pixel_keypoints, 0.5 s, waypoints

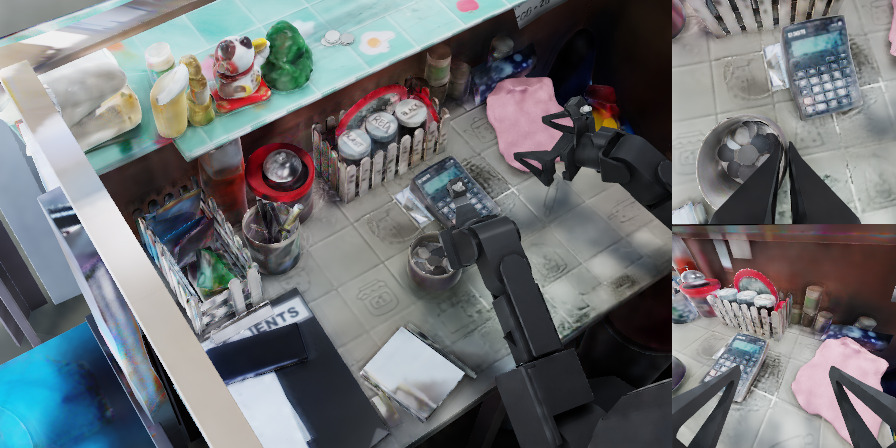R 346 -149 1481, -76 -26 60, 59 -67 45, 99. L 206 35 1443, -18 7 98, 94 -30 19, 8. Camera 1267, 0 -57 -82

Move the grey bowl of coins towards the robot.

R761394500679407499714341501 L657536498636536498625540499
